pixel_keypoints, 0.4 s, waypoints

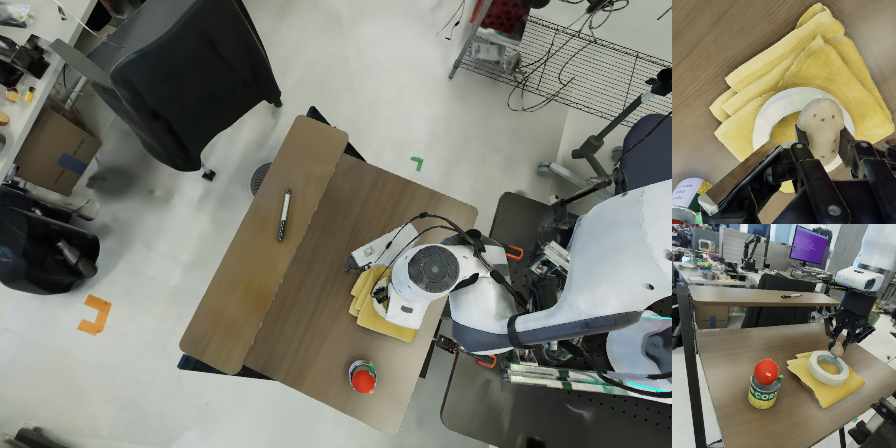R 145 147 841, 1 23 97, 88 -46 10, 30. Camera 949, 0 -22 -97

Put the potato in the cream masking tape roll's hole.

R572600497559607499565600496
